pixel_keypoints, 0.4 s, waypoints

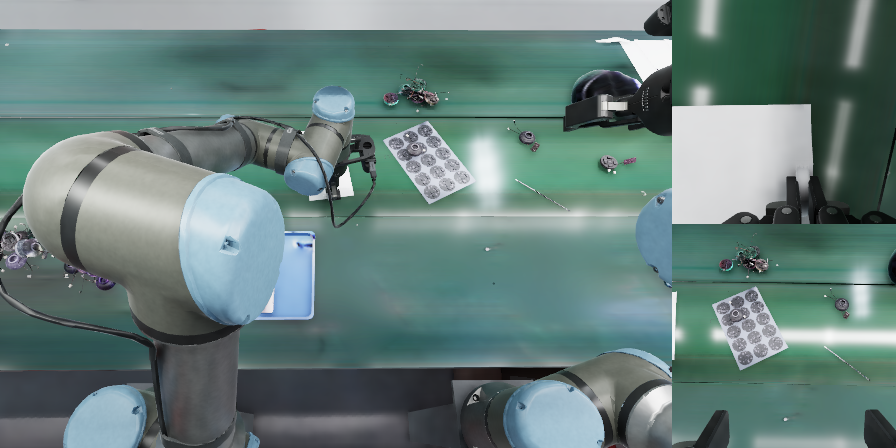R 366 -140 567, -3 -4 100, 100 -2 3, 88. L -13 -75 995, -1 45 89, 16 88 -45, 9. Camera 872, 1 -45 -89

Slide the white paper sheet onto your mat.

L500411456499461463498450459
